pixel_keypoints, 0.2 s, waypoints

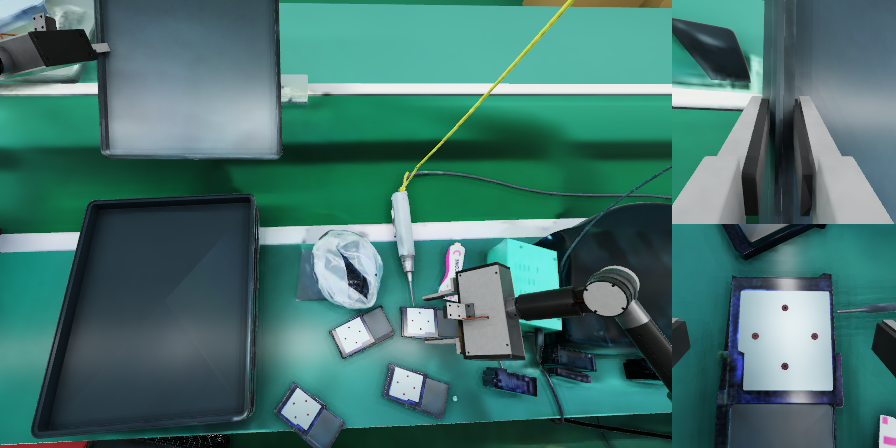R 187 188 682, -61 31 73, 5 -91 42, 76. L -431 -318 627, 27 -51 82, 95 -2 -33, 9. Camera 741, 4 -42 -91

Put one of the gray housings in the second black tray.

R646633519594683515591606518 L199250500268238503260241498
